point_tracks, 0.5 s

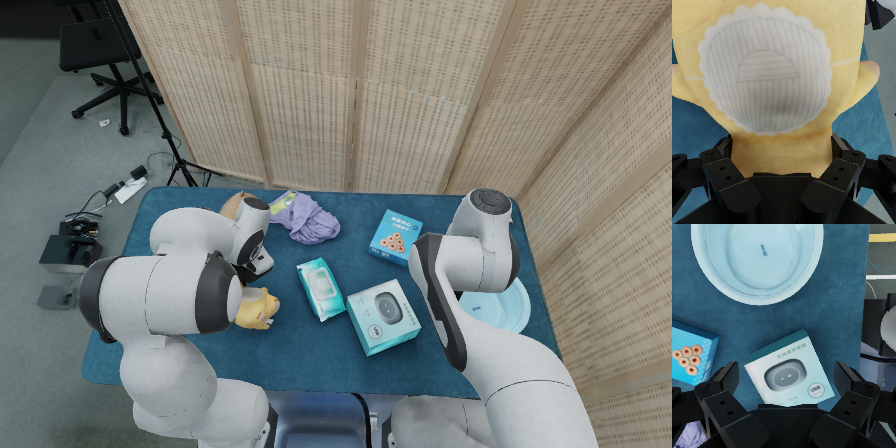R 266 134 957, 0 53 85, -7 84 -53, 85. L -308 206 1162, -33 79 52, -51 31 -80, 77. Camera 1186, 2 -54 -84
0: (458.6, 256.2, 0.855)
1: (443.9, 260.0, 0.985)
2: (447.4, 299.7, 0.929)
10: (239.9, 263.8, 1.100)
11: (219.2, 301.4, 1.124)
12: (242.9, 286.5, 1.201)

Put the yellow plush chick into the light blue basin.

0: (501.4, 265.3, 0.846)
1: (487.4, 269.5, 0.973)
2: (480.9, 307.7, 0.920)
10: (269.5, 243.9, 0.996)
11: (254.3, 281.5, 1.045)
12: (268.8, 271.4, 1.087)
